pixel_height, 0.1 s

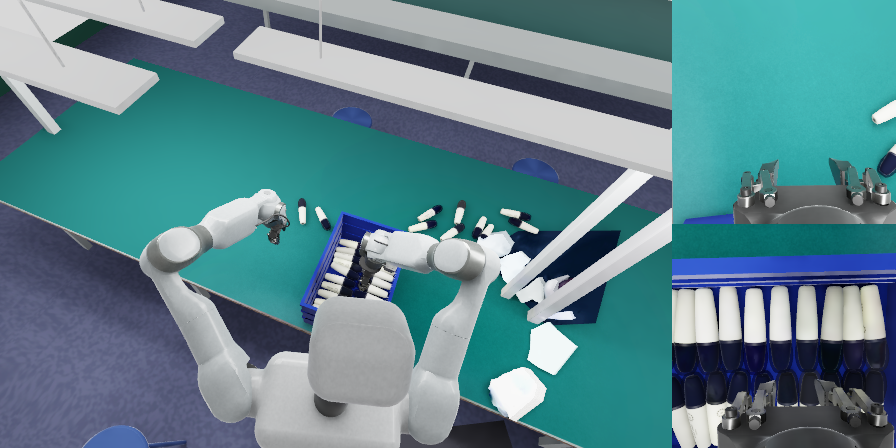R 140 1272 560, -8 100 2, -35 -1 -94, 43. L -182 1177 715, 1 98 20, 34 -19 92, 57. Camera 1444, 2 83 55, 100 -3 0

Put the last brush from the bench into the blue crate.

R361274217503501504501 L281237267500500500501
